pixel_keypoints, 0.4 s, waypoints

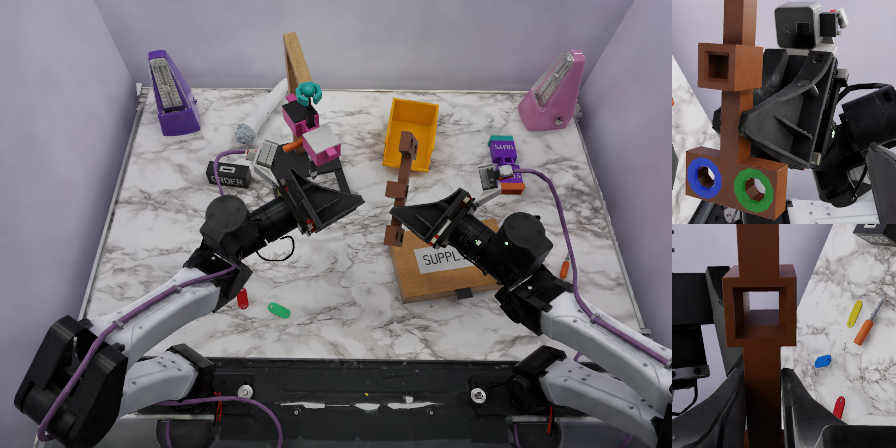R 109 -22 805, -72 -62 31, 33 8 94, 14. L 21 -35 773, 85 -51 13, 10 -9 -99, 83. Camera 936, 1 -50 -87

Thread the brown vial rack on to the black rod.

R630516454583421447583426434 L485533473544440457543467467
